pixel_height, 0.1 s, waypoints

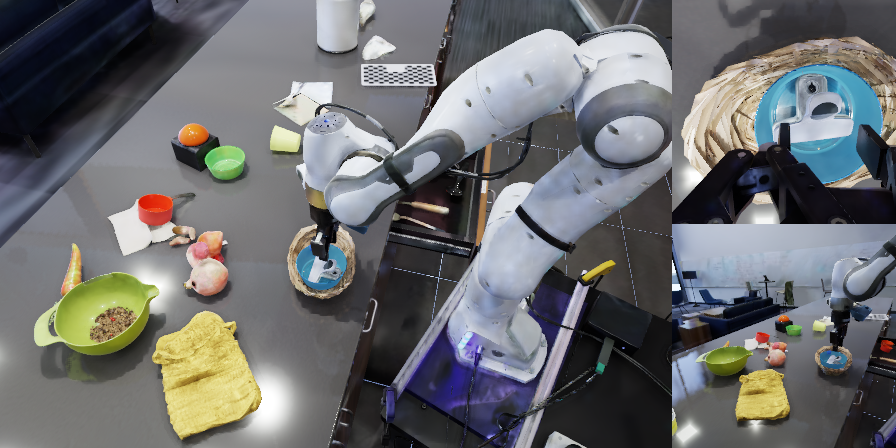R -18 813 677, 0 100 0, -33 0 -94, 49. Camera 928, 0 73 68, 100 0 0

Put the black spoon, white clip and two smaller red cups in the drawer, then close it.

R330260083500500501501
